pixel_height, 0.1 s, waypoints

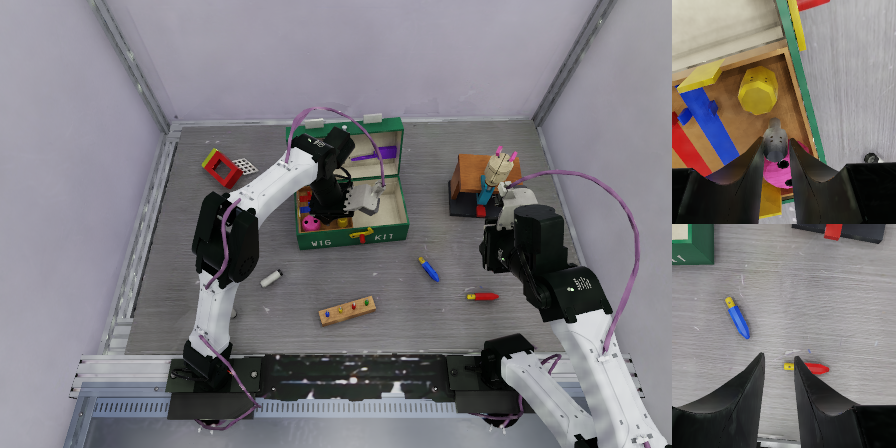R 289 740 368, -8 64 76, 100 0 10, 22. L -40 855 510, 27 96 -5, -18 0 -98, 18. Camera 955, -2 87 50, 100 2 0

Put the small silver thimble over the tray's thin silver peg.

R488247215499501499499 L329219096499500499482
